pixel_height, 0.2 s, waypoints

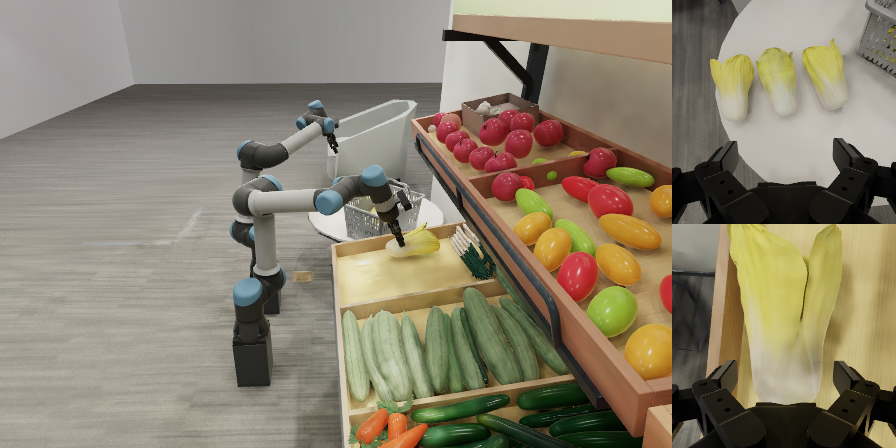R 228 749 1411, 37 91 19, 16 13 -98, 85. L 4 743 2508, 42 90 9, -3 12 -99, 85. Camera 1091, 0 44 90, 100 0 0

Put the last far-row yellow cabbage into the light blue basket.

R400240329500501500501 L337149348501500500501
